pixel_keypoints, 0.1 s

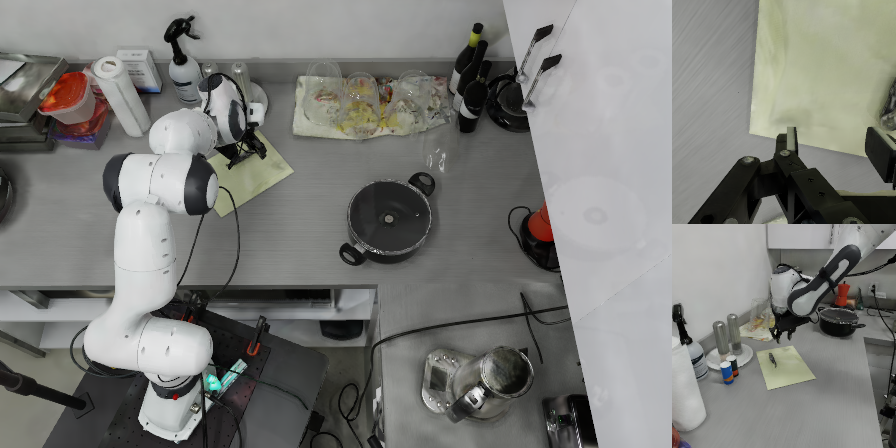R -245 -226 1664, 23 41 89, -71 -56 44, 53. Camera 1474, 0 -45 -89

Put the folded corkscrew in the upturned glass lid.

R404354512420398513408381509
